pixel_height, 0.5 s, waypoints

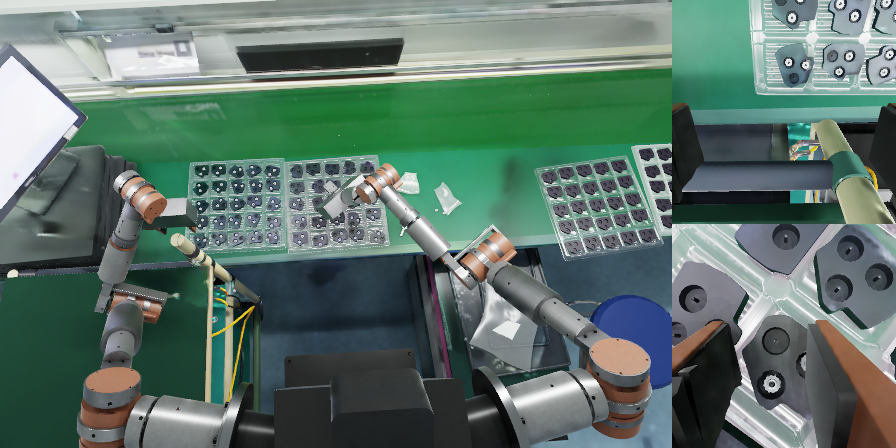R -20 1233 518, -31 89 33, 73 0 69, 27. L -431 1108 384, 2 100 0, 100 -2 6, 72. Camera 1263, -1 94 33, 100 1 0

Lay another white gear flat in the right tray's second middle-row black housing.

R339196059500500500491 L178228154500500500500
